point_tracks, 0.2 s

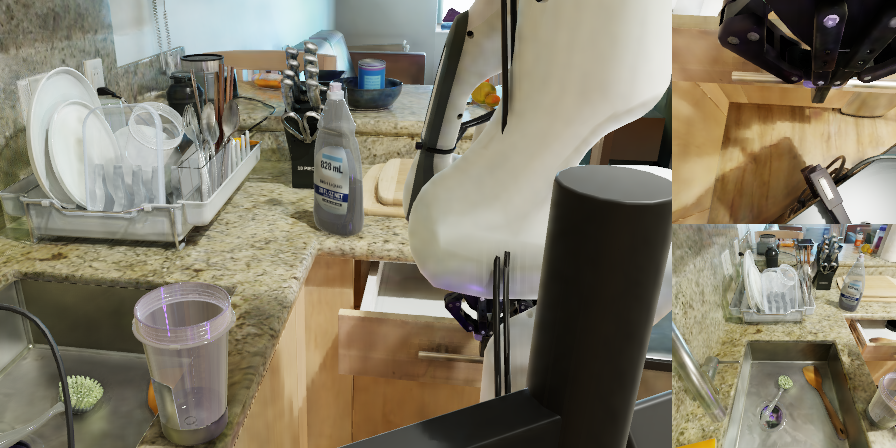R 218 181 940, 0 92 40, 100 3 -9, 0. Camera 644, 0 -92 -39
0: (491.7, 274.8, 0.892)
1: (477.2, 346.8, 0.941)
2: (491.1, 347.5, 0.939)

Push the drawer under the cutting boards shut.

0: (491.0, 282.7, 0.897)
1: (476.5, 353.9, 0.946)
2: (490.2, 354.6, 0.944)
